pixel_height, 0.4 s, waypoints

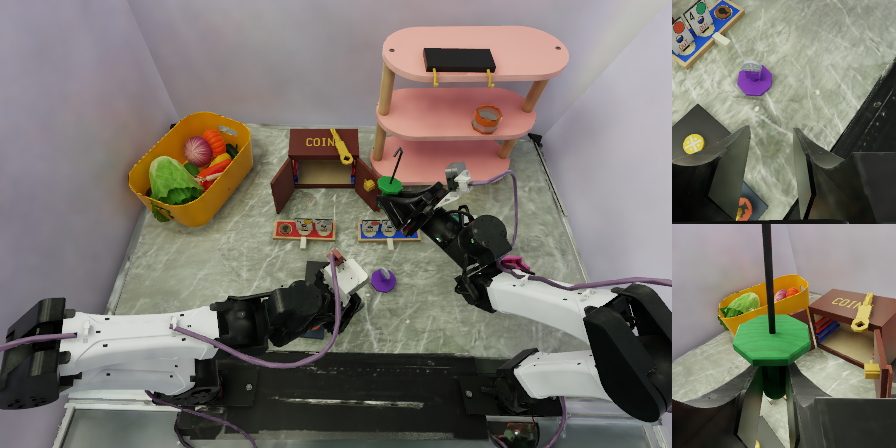R 102 588 452, -70 -23 67, 62 26 74, 18. L 38 691 287, 74 38 55, 60 0 -80, 35. Camera 846, 1 83 55, 100 -1 0

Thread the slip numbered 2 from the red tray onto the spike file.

R373221251498468506482 L355295161503500498499
